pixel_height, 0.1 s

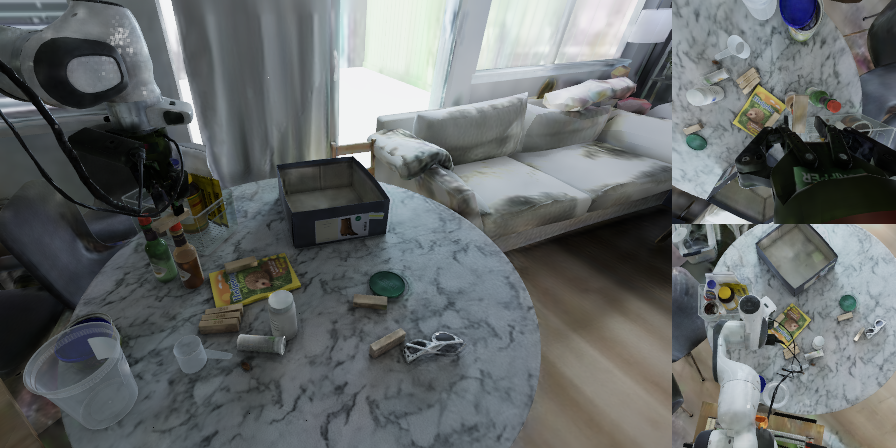R -337 355 567, 0 100 0, -89 0 46, 51. Camera 567, 0 57 82, 100 0 0

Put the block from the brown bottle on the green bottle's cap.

R170214198500500500499
